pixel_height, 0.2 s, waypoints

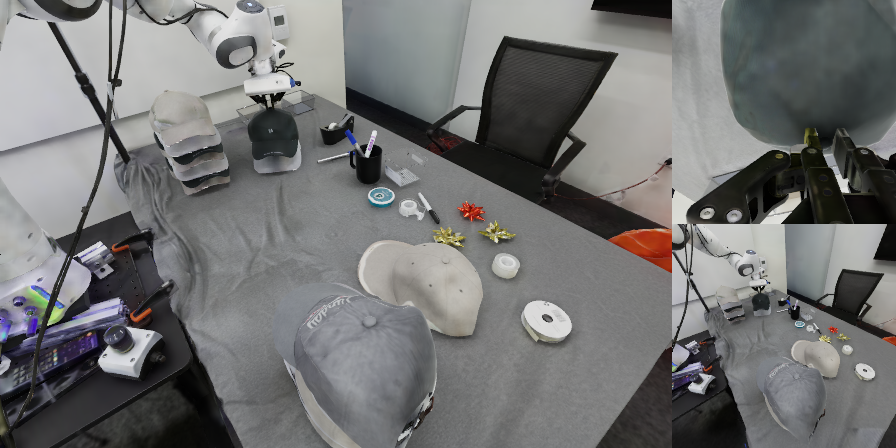R -254 454 1124, -8 92 38, -99 -2 -17, 17. Camera 617, -4 67 74, 100 6 0

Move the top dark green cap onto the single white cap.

R270110153505498499484
